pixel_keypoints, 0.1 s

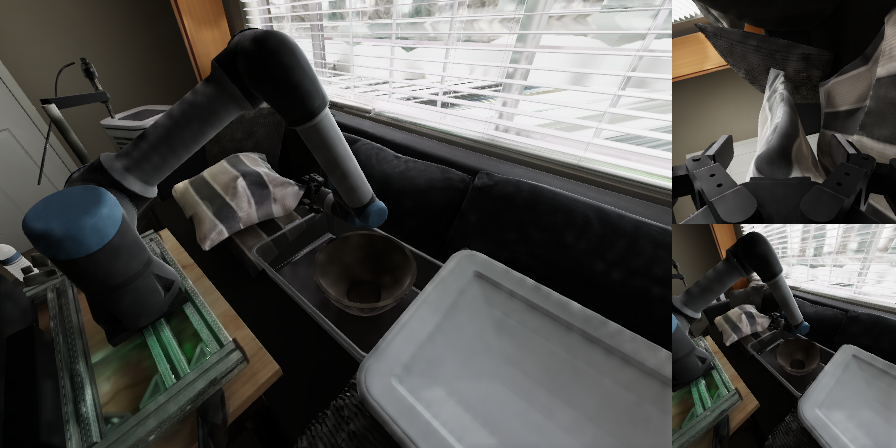R -121 -134 1057, -68 -38 63, -7 89 46, 85. Camera 782, -6 -78 -62

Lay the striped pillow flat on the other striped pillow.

R493467487472431487472470488
